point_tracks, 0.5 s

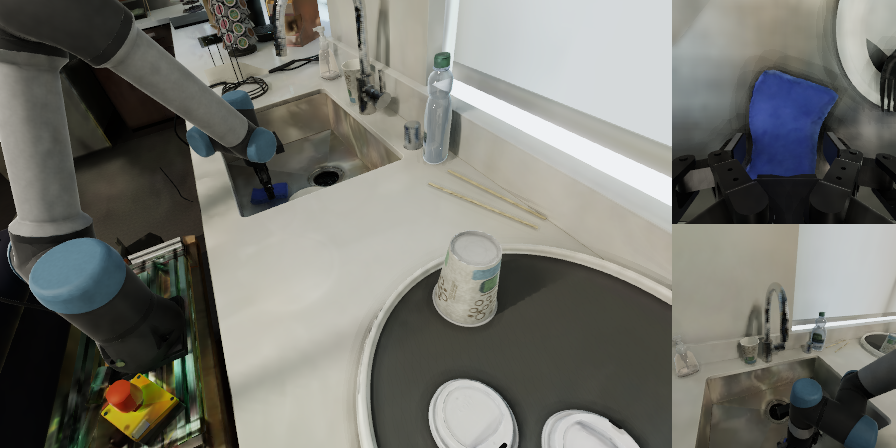R -213 -109 1032, 14 71 69, 39 60 -70, 69. Camera 627, -14 -71 -69
0: (256.2, 156.8, 0.950)
1: (264.7, 182.2, 1.064)
2: (271.7, 197.1, 1.001)

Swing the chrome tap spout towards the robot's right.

0: (253.2, 147.5, 0.930)
1: (261.9, 173.7, 1.047)
2: (269.5, 189.9, 0.978)
